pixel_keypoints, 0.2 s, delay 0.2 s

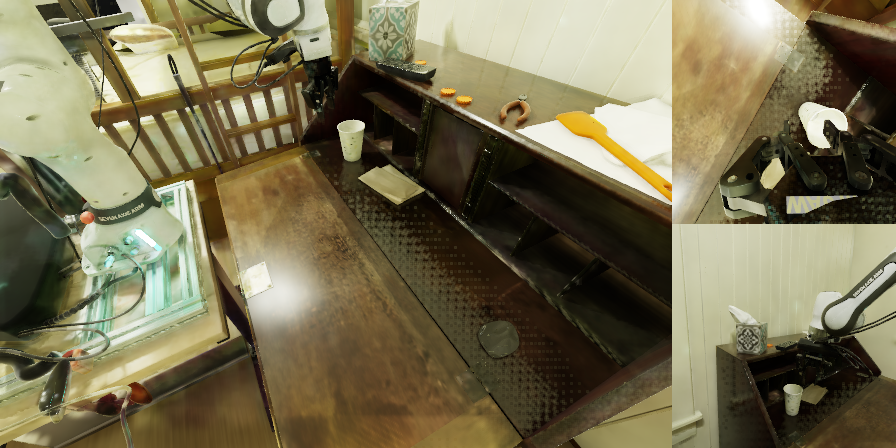R -29 -332 795, 15 59 79, 54 -72 43, 49. Camera 526, -8 -69 -72

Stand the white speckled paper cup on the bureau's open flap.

R491274511493345513505329504
